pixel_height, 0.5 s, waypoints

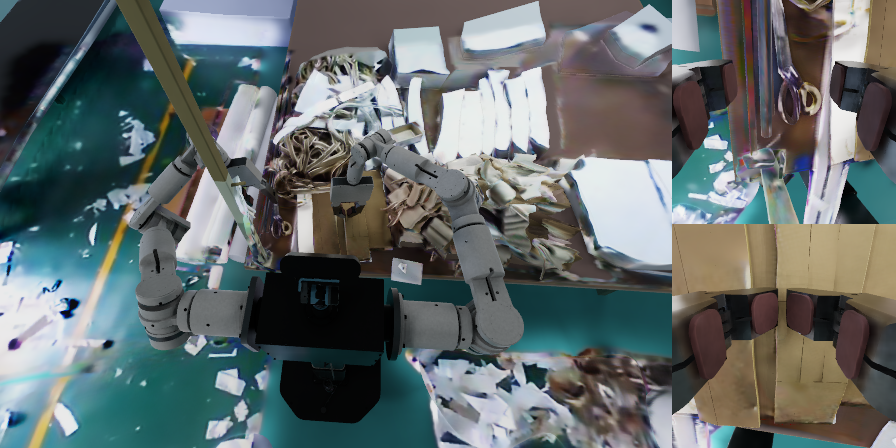R 37 1337 750, -7 100 6, 100 7 6, 12. L -312 1260 774, 26 96 5, 96 -26 -7, 102. Camera 1393, 0 88 47, 100 0 0

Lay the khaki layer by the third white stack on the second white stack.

R345214063499500501499 L264201133500500500499
